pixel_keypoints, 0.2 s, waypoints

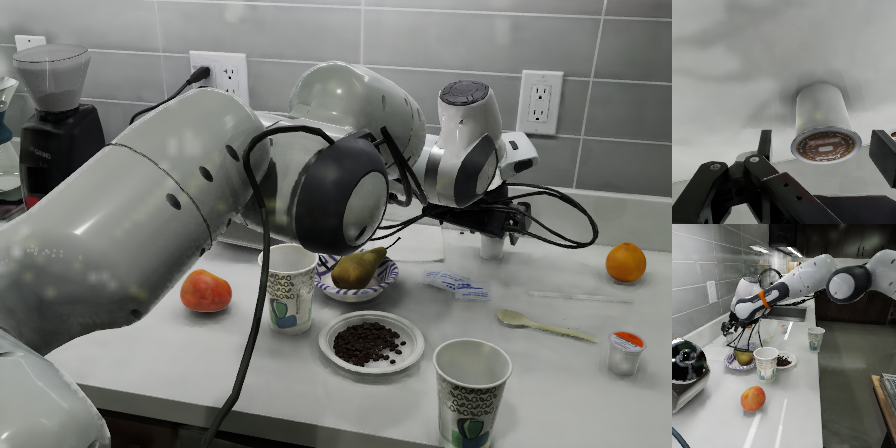R 281 17 1210, 30 59 75, -81 -25 52, 72. Camera 596, 0 -90 -44

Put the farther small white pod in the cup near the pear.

R648449499680522501634503498
